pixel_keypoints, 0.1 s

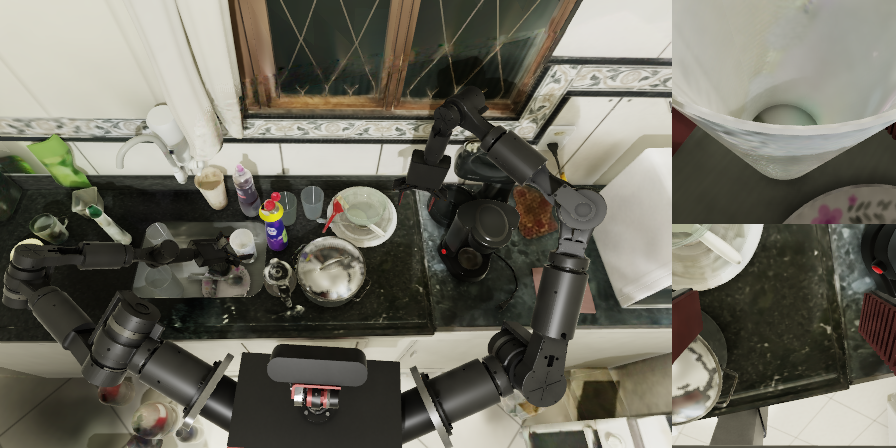R 231 -55 1165, -2 49 87, 97 21 -9, 84. L -340 86 1488, 59 -5 81, 60 71 -38, 84. Camera 1432, 2 -48 -88

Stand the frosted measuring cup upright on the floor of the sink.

R586437500560466500597478500 L370543471405558472390524477
